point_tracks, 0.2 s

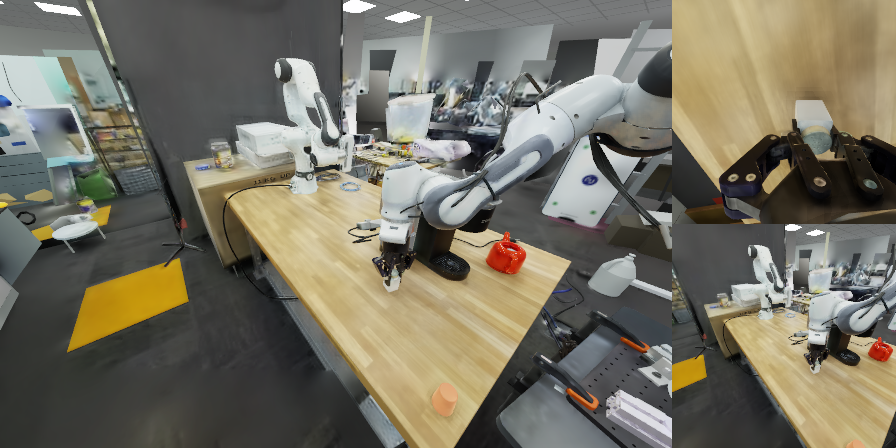R 174 170 668, 4 91 40, 93 -18 31, 34. Camera 545, 0 -86 -50
0: (395.6, 245.3, 0.620)
1: (385.4, 282.1, 0.660)
2: (400.5, 277.5, 0.677)

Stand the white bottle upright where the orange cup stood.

0: (391.9, 250.9, 0.639)
1: (388.1, 286.3, 0.678)
2: (393.6, 284.5, 0.684)
